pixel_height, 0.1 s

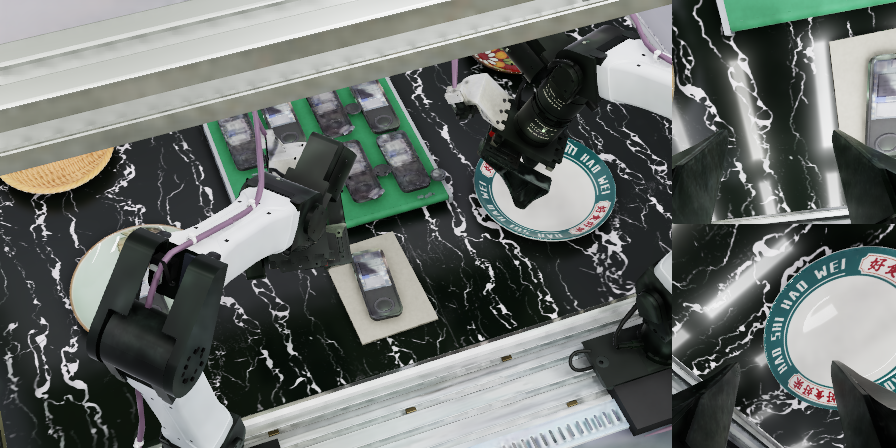R 249 1081 899, -35 93 11, 31 1 95, 63. L -57 1111 783, -11 85 52, 98 1 19, 78. Camera 1198, 0 80 61, 100 0 0

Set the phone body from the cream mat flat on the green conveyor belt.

R547157123509561513501 L349262074505490501501
